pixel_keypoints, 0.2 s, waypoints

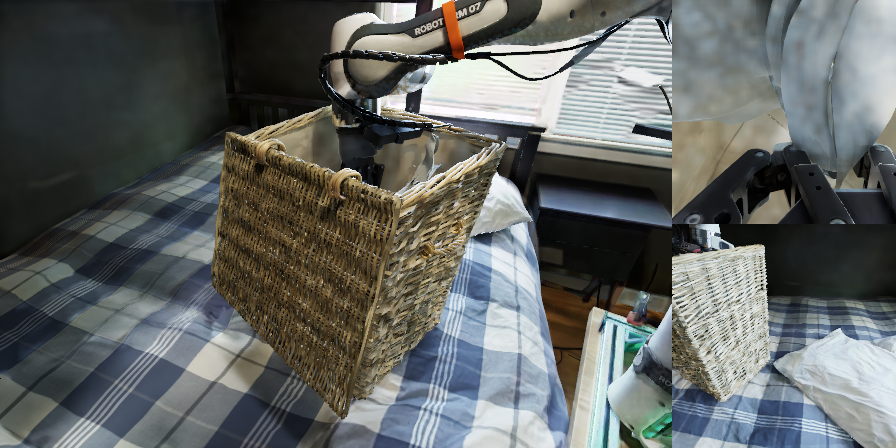R 45 -24 768, 3 94 34, -70 26 -67, 31. Camera 734, 1 -85 -52

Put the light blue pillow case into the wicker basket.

R516424536521507520515511548
